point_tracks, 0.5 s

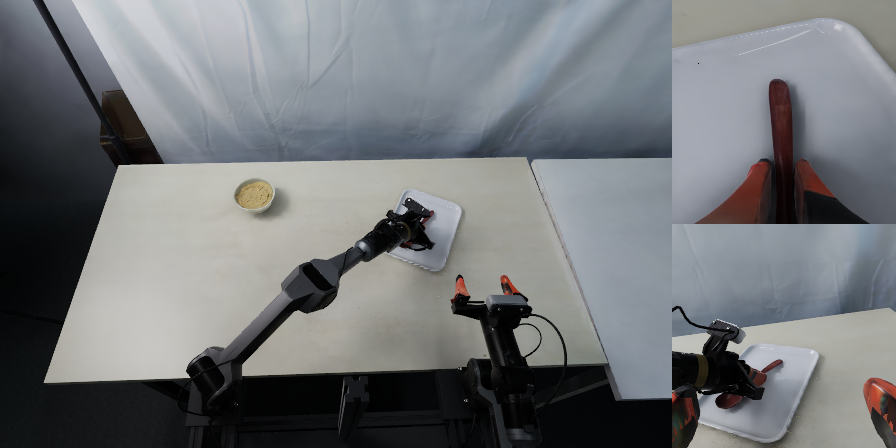R 328 129 884, -1 -75 67, 99 6 8, 100. L 252 5 1199, 55 -13 83, 71 60 -38, 10. Camera 1021, 1 -54 -84
0: (498.1, 331.9, 0.804)
1: (457.0, 280.6, 0.879)
2: (508.8, 283.4, 0.889)
10: (403.4, 231.5, 1.100)
11: (423.5, 228.7, 1.193)
12: (415.6, 222.7, 1.204)

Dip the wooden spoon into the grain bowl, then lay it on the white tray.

10: (404.1, 231.1, 1.097)
11: (423.0, 227.3, 1.193)
12: (417.8, 223.4, 1.200)
